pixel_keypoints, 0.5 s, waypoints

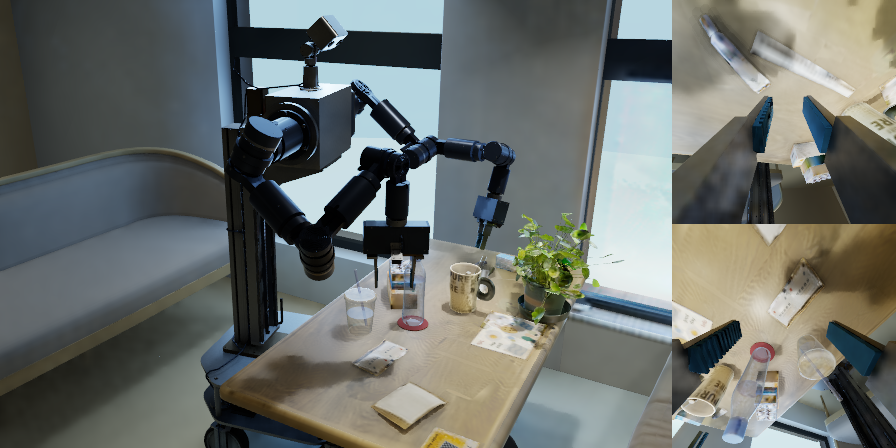R 146 148 1605, -1 94 34, -100 0 0, 83. L 483 70 2125, -25 96 9, 17 14 -98, 28. Base. Camera 899, 0 -94 -34

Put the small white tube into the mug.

R559521500579587500535587500 L657483534651536540642531530 B500500501
